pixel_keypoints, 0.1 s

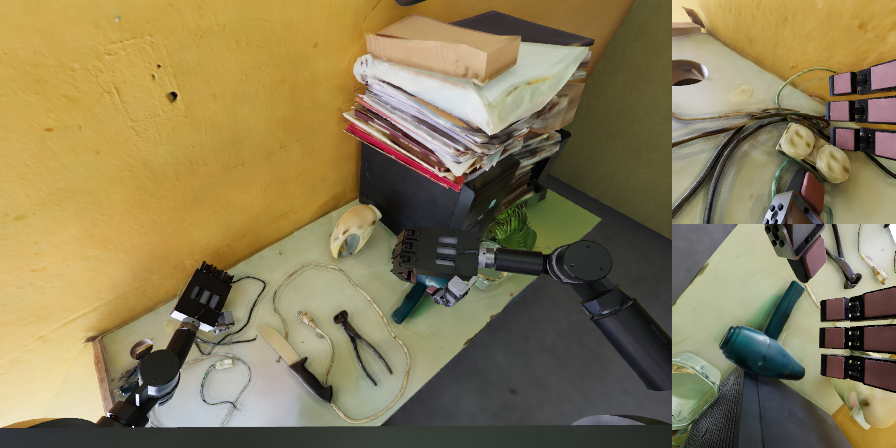R 218 152 818, -59 78 21, -38 -50 78, 47, tips -24 92 160, -29 137 165, -33 161 143, -32 181 117. L -376 246 964, 45 27 85, 60 62 -51, 59, tips -24 -98 158, -18 -156 168, -28 -179 146, -27 -199 118. Base. Camera 901, 0 -67 -74

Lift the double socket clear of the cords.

R616535500592599504578577496t500500500m500500500 L342618501381636503372609498t500500500i495508494m494510493r495510493 B500500500
